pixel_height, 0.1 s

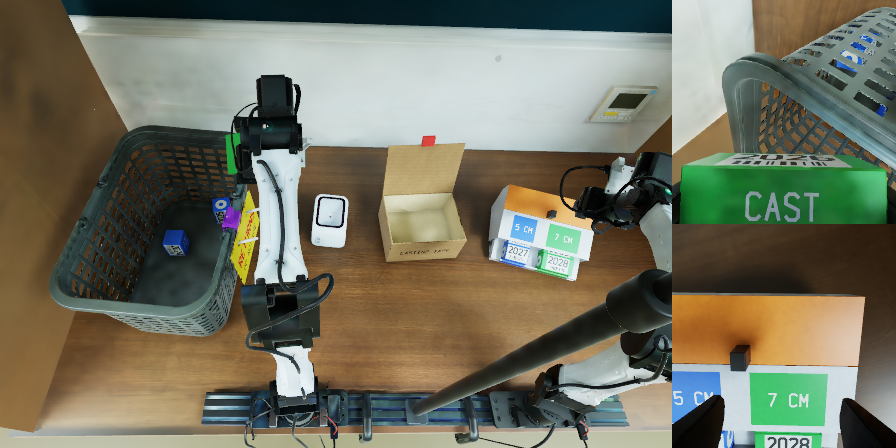R 610 725 516, 15 82 55, 97 0 -26, 60. L -157 598 537, -47 72 50, 7 60 -80, 77. Camera 940, 3 84 54, 100 -4 0

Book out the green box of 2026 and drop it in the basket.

R591209216500500500499 L227152372514505480495
